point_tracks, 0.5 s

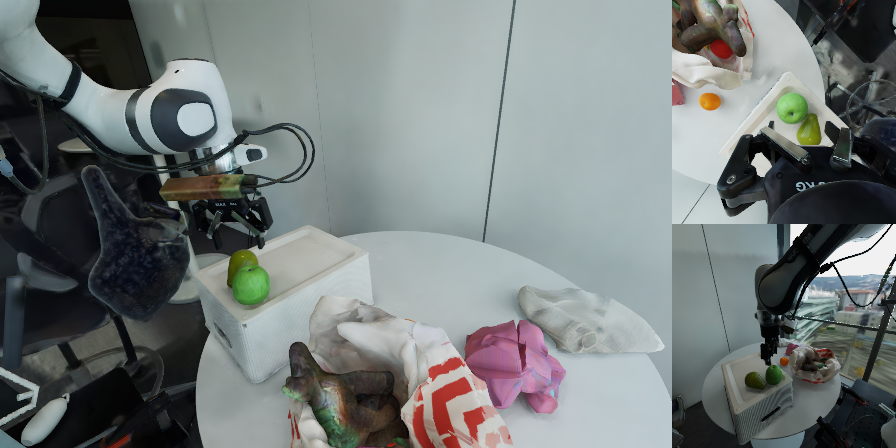R -197 50 676, 10 90 43, -99 3 16, 88. Camera 596, -8 -90 -43
0: (226.5, 193.7, 0.625)
1: (265.6, 247.7, 0.668)
2: (216.3, 248.8, 0.685)

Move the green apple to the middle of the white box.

0: (227.4, 193.6, 0.616)
1: (266.1, 248.4, 0.661)
2: (215.5, 249.2, 0.675)
